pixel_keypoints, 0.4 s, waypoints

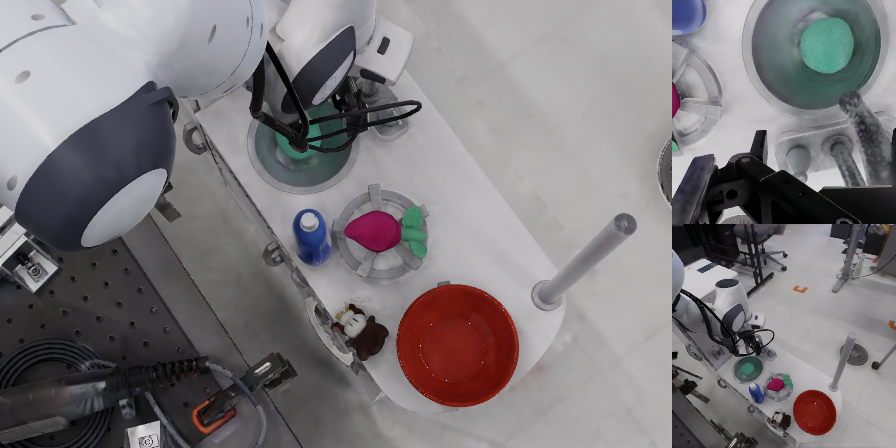R 1 -169 1187, 0 26 97, -37 -90 24, 87. Camera 1232, 0 -25 -97

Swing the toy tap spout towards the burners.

R524301477537407480506303479
